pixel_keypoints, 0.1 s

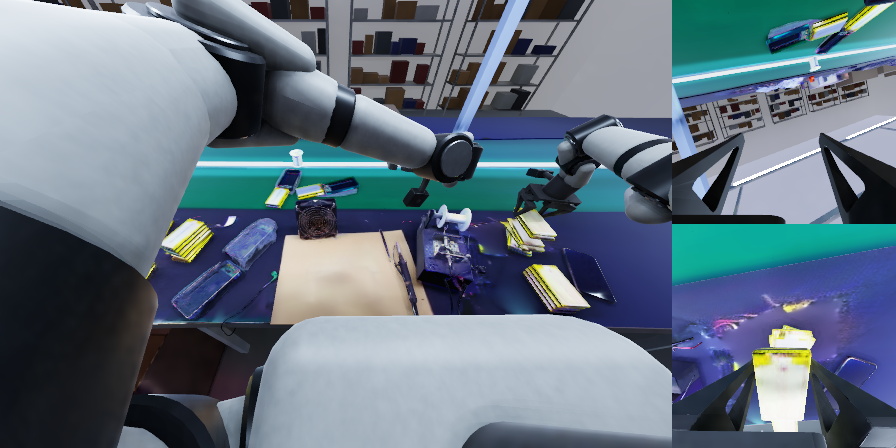R 599 -30 585, 1 62 79, 98 14 -12, 63. L 168 -176 481, -31 -39 87, -94 0 -34, 89. Base. Camera 494, 0 -70 -72

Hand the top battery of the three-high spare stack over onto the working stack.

R740418431687463447702466461 L602404500 B500500500
